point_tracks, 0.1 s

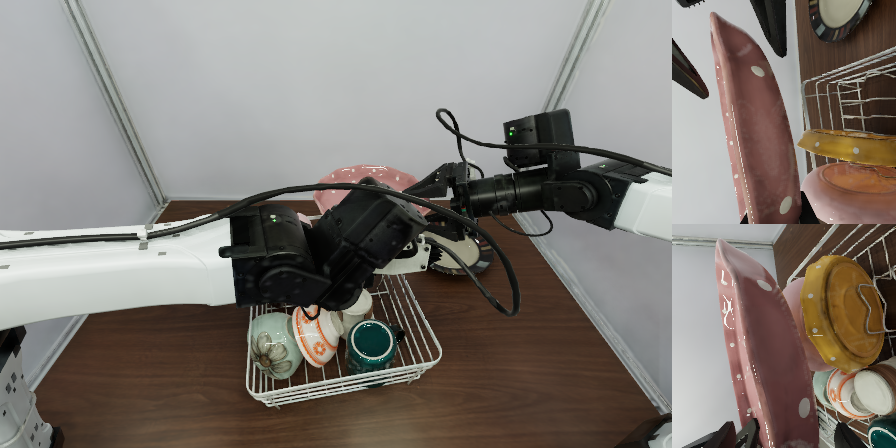R 130 -26 501, -86 12 50, 39 79 47, 57. L 41 9 468, 23 -25 94, -9 96 28, 16. Camera 582, 0 -77 -63
0: (496.4, 195.8, 0.442)
1: (408.3, 188.3, 0.483)
2: (420.6, 226.4, 0.520)
10: (347.1, 257.2, 0.355)
11: (361.2, 241.0, 0.473)
12: (363.9, 218.5, 0.463)

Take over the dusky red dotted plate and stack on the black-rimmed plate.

0: (496.3, 196.4, 0.442)
1: (408.5, 189.7, 0.484)
2: (420.4, 226.4, 0.519)
10: (347.0, 257.3, 0.355)
11: (361.6, 236.1, 0.470)
12: (363.1, 223.8, 0.465)
